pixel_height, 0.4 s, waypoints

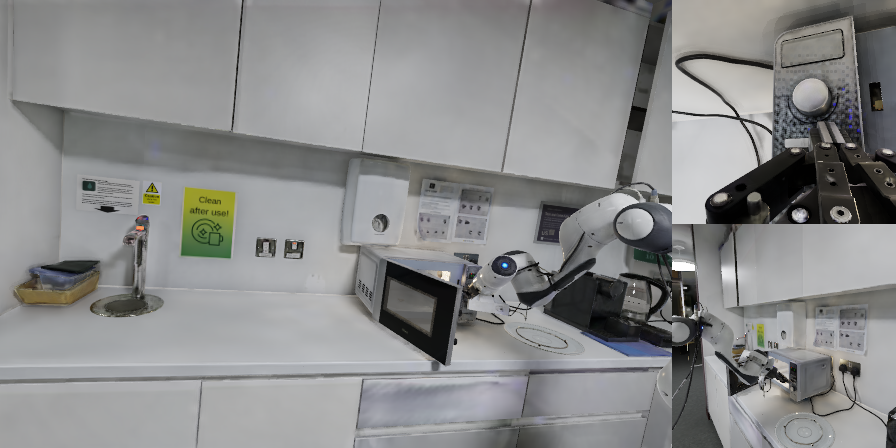R 588 362 1272, 12 56 82, -99 0 15, 2. Camera 488, 1 10 99, 99 -12 0

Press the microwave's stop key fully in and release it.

R476299131499499500540
